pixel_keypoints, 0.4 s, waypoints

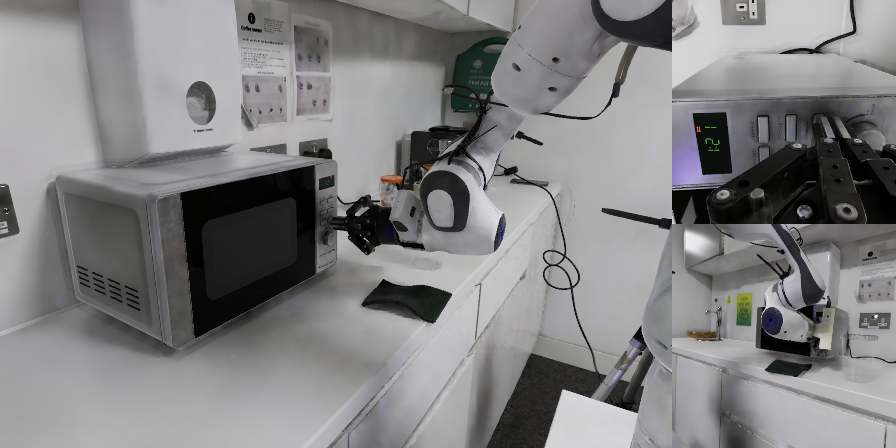R 3 -3 965, -82 -6 57, 8 97 22, 4. Camera 395, 0 -96 -29

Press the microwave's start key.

R594465416532444407541504424
